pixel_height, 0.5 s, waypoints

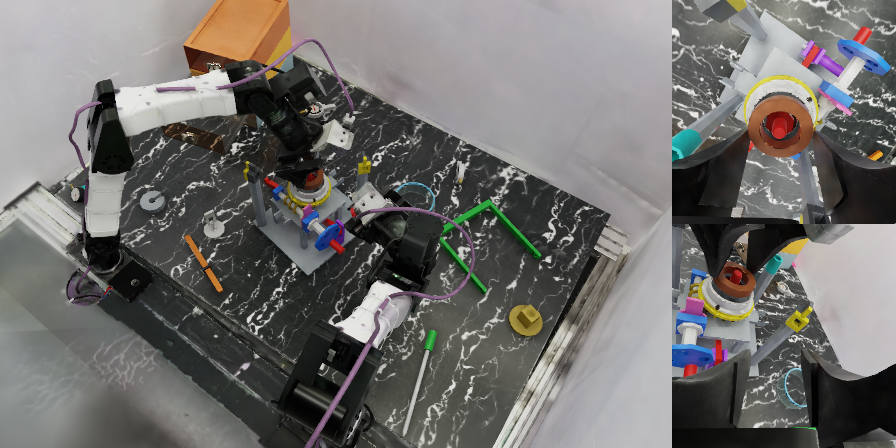R 69 875 596, -50 9 86, 72 -51 47, 50. L -51 915 691, 48 87 -12, -23 -1 -97, 61. Camera 1105, 1 85 53, 100 -1 0

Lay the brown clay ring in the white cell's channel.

R369199230500500500499 L307174180500500500459
